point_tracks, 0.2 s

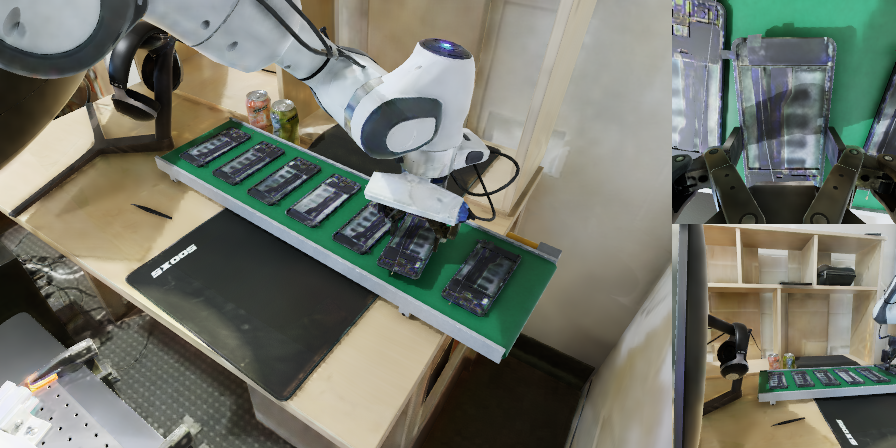R 139 28 817, 0 73 68, 88 32 -35, 76. Camera 646, -1 -74 -67
0: (423.0, 186.7, 0.735)
1: (389.5, 231.1, 0.834)
2: (440.4, 249.3, 0.800)

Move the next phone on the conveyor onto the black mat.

0: (374.4, 186.8, 0.723)
1: (355.0, 240.1, 0.807)
2: (387.1, 243.2, 0.800)
